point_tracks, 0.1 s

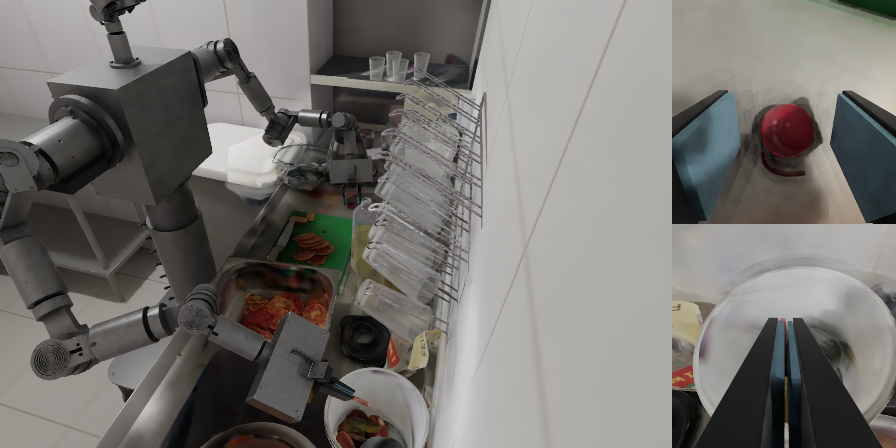R 13 290 695, 83 51 21, -29 73 -62, 1. L 58 -86 1481, 4 99 15, -100 5 -6, 46. Camera 888, 0 -78 -63
0: (283.7, 362.0, 0.670)
1: (345.4, 386.9, 0.702)
2: (342.0, 398.8, 0.689)
10: (350.7, 167.6, 1.463)
11: (342.8, 201.0, 1.479)
12: (360.8, 200.1, 1.483)

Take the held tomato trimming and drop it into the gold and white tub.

0: (285.4, 362.9, 0.672)
1: (346.5, 388.2, 0.703)
2: (343.3, 399.7, 0.691)
10: (350.7, 168.0, 1.463)
11: (342.9, 201.4, 1.480)
12: (360.7, 200.6, 1.484)
